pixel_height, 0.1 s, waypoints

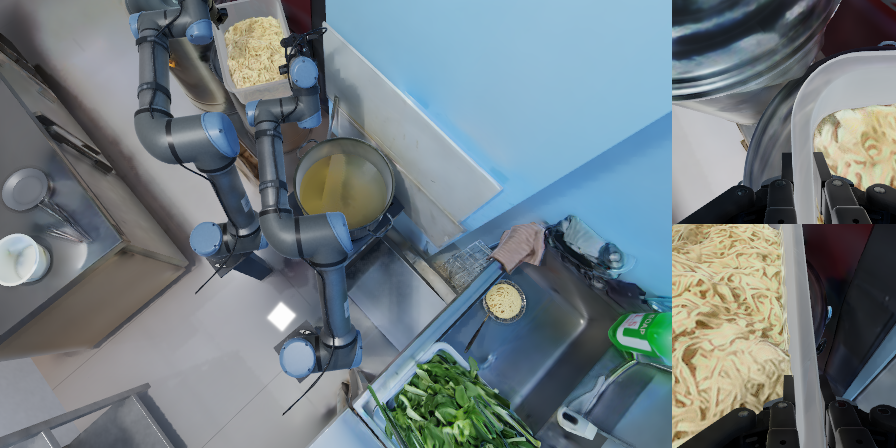R -140 1038 851, -18 71 68, 97 0 25, 16. L -444 1034 1012, -9 93 36, 97 0 25, 15. Camera 1510, 0 97 25, 100 0 0

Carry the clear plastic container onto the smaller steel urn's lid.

R297066460501499500484 L215029460501498500485
